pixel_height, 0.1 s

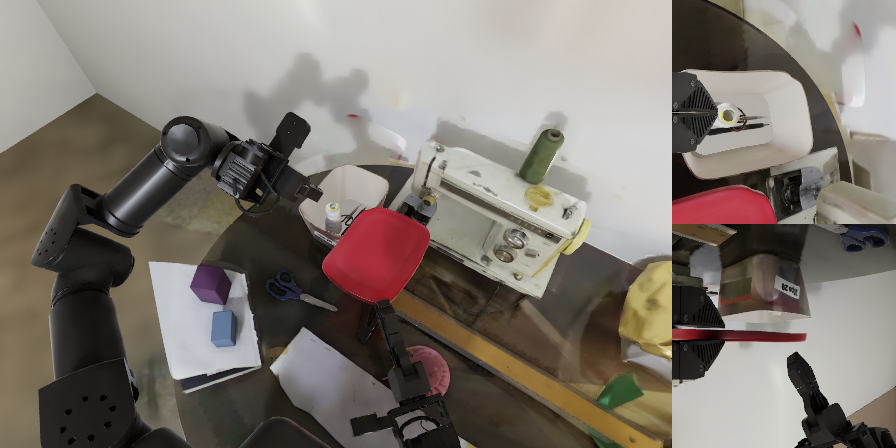R 86 742 274, -25 -3 97, 3 -100 -2, 11. L -54 679 519, 35 84 41, 75 0 -66, 0. Camera 899, -1 84 54, 100 1 0

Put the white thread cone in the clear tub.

R375294159501500500489 L316193221500500500500
